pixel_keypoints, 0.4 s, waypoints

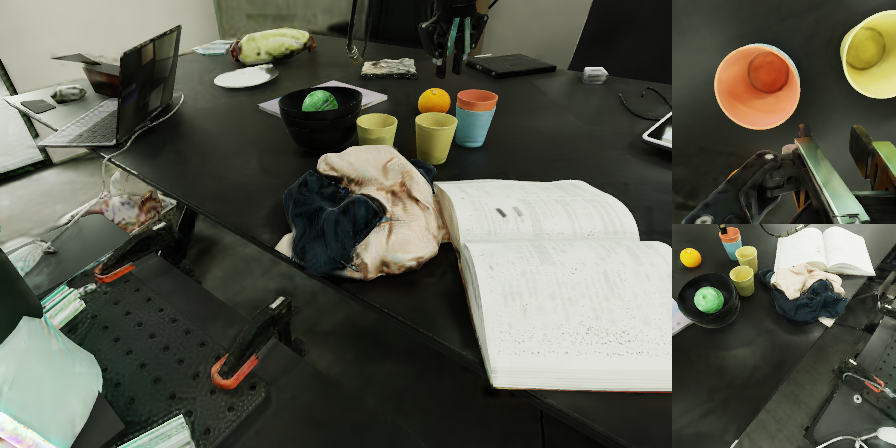R 216 -295 758, 7 78 62, -91 31 -29, 33. Camera 371, -3 -81 -59

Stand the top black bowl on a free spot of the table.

R533165583534266565508263554
